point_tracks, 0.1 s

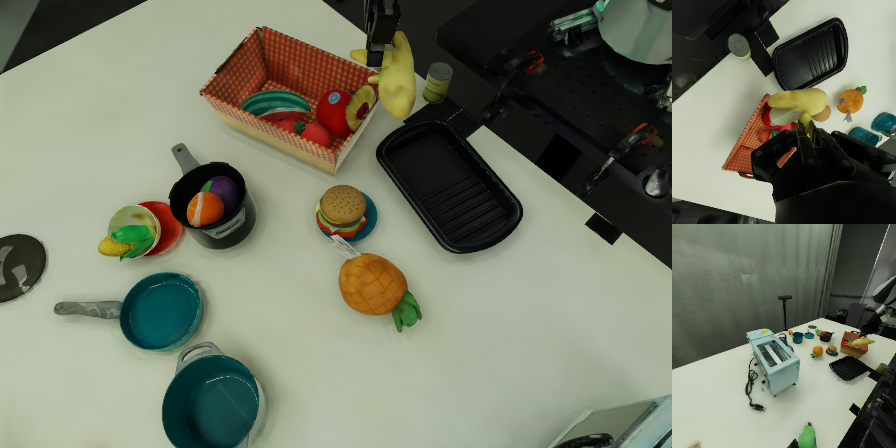R 53 -233 620, -6 69 72, 7 72 -69, 14. Camera 650, 0 -45 -89
0: (386.0, -42.2, 0.533)
1: (372.6, 49.3, 0.632)
2: (375.8, 60.7, 0.609)

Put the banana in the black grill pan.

0: (426.6, -29.0, 0.541)
1: (403.9, 63.2, 0.631)
2: (403.9, 69.4, 0.617)
